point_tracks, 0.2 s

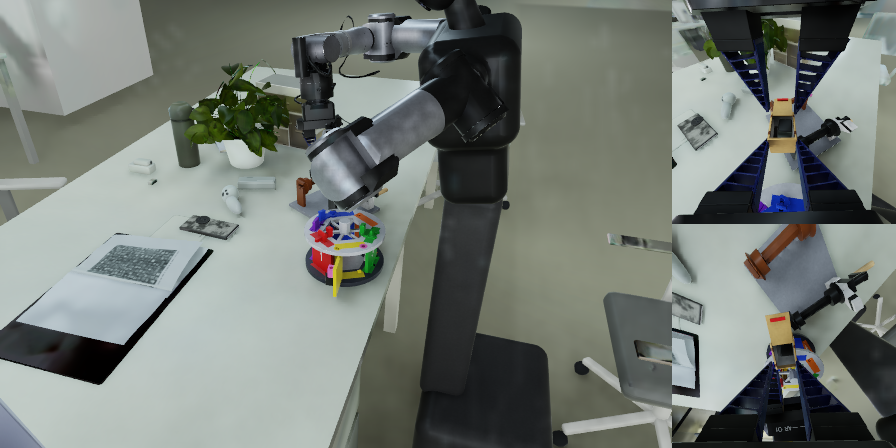R -37 -185 1403, 5 90 43, 99 -11 12, 36. L -26 -135 1392, -26 -9 96, 96 -15 24, 39. Camera 834, 0 -84 -54
0: (320.2, 113.8, 1.352)
1: (312.8, 158.0, 1.400)
2: (332.7, 156.2, 1.406)
10: (338.1, 174.6, 1.277)
11: (337.0, 173.6, 1.400)
12: (316.1, 176.3, 1.385)

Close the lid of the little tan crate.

0: (319.2, 111.3, 1.358)
1: (315.0, 154.7, 1.410)
2: (328.6, 154.4, 1.407)
10: (338.2, 174.6, 1.277)
11: (334.5, 173.9, 1.398)
12: (318.7, 176.0, 1.387)
